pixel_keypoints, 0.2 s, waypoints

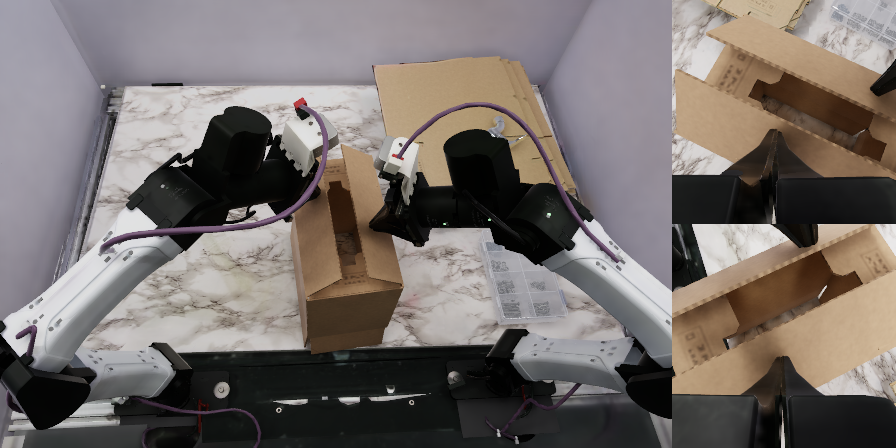R 62 -3 735, -85 0 53, 30 -82 49, 0. L -35 -53 745, 70 -18 69, 57 72 -39, 0. Camera 933, 4 -50 -86

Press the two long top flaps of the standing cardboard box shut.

R605502516527512505529496505 L428472535490457531483445531
